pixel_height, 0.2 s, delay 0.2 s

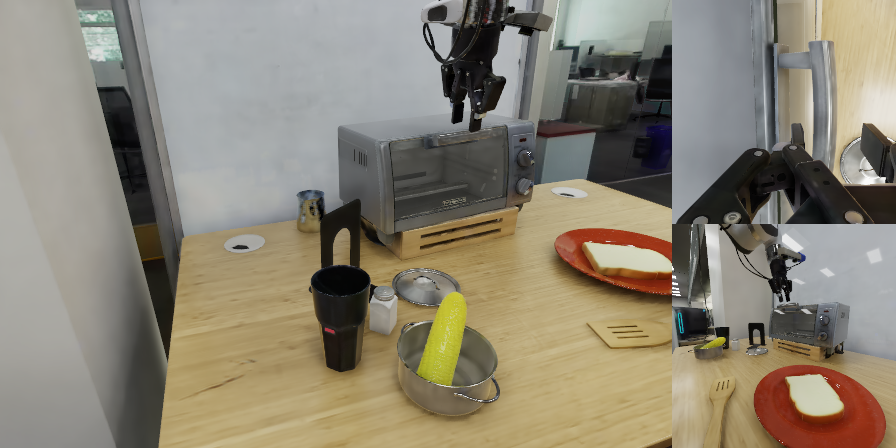R 236 132 750, 6 98 20, 39 16 -90, 47. Camera 407, -1 41 91, 100 3 0

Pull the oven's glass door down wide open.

R466134250501499501499
